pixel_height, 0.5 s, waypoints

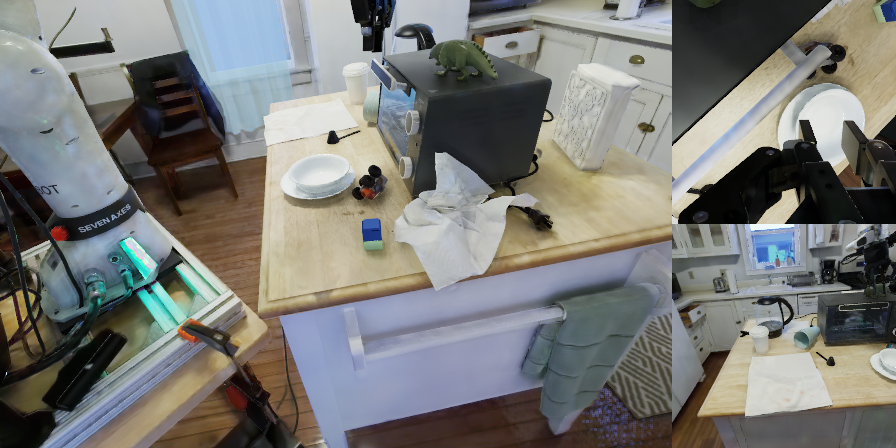R 56 127 715, -10 95 -28, -53 -29 -79, 26. Camera 392, -7 61 79, 99 12 0

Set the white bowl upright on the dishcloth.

R316126105470435517501
